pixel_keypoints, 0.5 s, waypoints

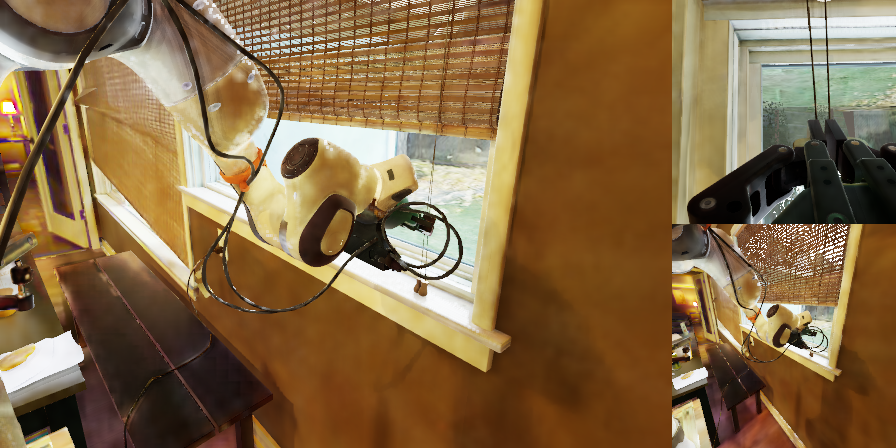R 177 9 782, 67 29 68, -63 -26 73, 5. Camera 636, 2 -95 -31

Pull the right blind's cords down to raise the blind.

R549500506587530508579526503
